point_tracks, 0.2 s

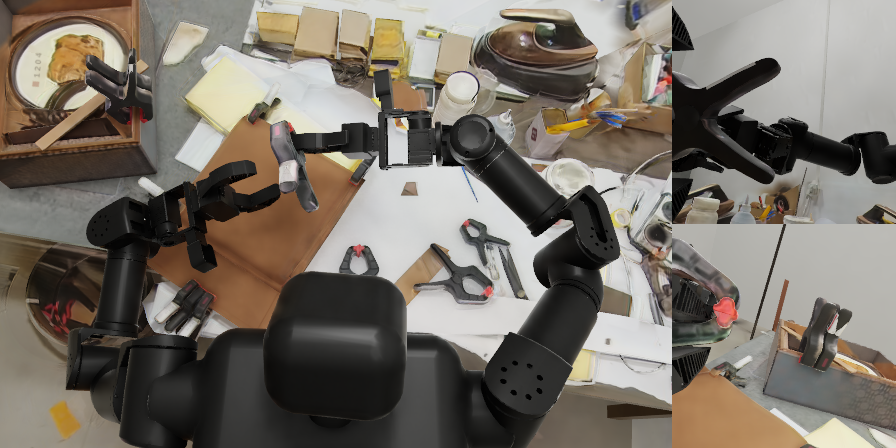R -76 -150 1032, -97 1 23, 23 1 97, 22. L -111 -88 992, 91 -35 -22, 34 32 88, 94. Camera 1167, 1 -36 -93
0: (358.2, 141.7, 1.004)
1: (292.2, 142.7, 1.012)
2: (299.0, 146.1, 1.052)
10: (217.3, 199.6, 1.018)
11: (287.6, 187.5, 1.042)
12: (259.9, 162.2, 0.942)

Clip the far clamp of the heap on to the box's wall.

0: (358.1, 141.8, 1.004)
1: (293.9, 143.8, 1.022)
2: (297.2, 145.4, 1.041)
10: (217.3, 199.6, 1.018)
11: (287.6, 187.6, 1.043)
12: (259.9, 162.1, 0.942)
